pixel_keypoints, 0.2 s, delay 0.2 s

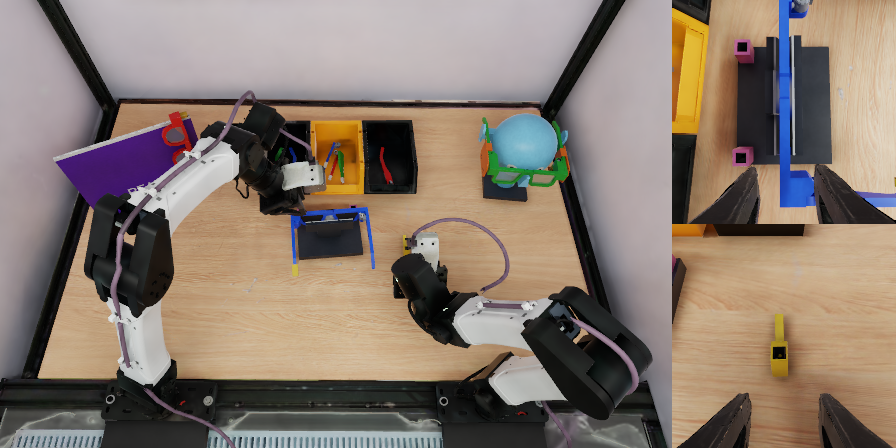R 158 79 1014, -3 -39 92, 100 -3 2, 36. L -72 -38 971, 49 41 77, 9 86 -51, 29. Camera 964, 1 -50 -87

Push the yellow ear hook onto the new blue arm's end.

R585596512559554511588553511 L428428500465489498463454502
